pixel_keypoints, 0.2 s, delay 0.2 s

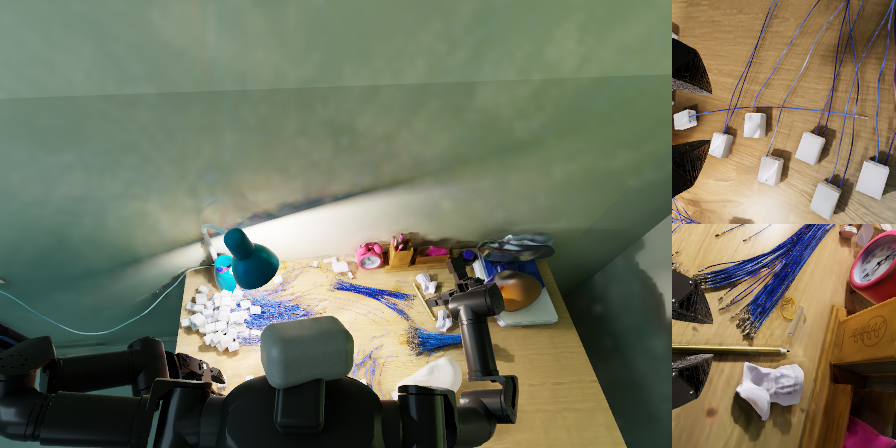R 335 266 1417, -35 21 91, 88 -26 40, 27. L -331 490 1192, 29 54 79, -30 -73 61, 40. Camera 1388, 3 -56 -83

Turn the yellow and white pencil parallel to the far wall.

R615609506589614507598609504 L366733500387731502390765498
